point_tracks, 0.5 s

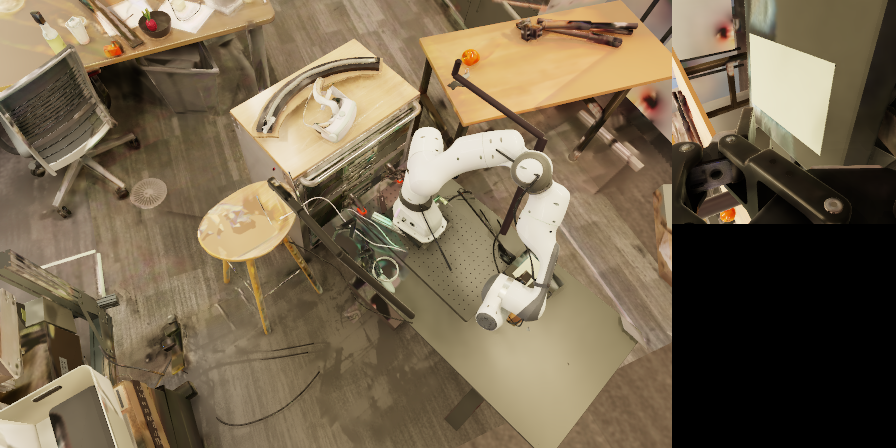R 689 206 1620, 63 -32 71, -44 61 66, 87. Camera 1584, 0 -46 -89
0: (508.2, 292.6, 1.534)
1: (529.5, 271.2, 1.584)
2: (509.0, 286.1, 1.655)

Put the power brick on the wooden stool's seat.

0: (508.3, 293.1, 1.536)
1: (530.3, 272.2, 1.584)
2: (509.9, 287.0, 1.656)
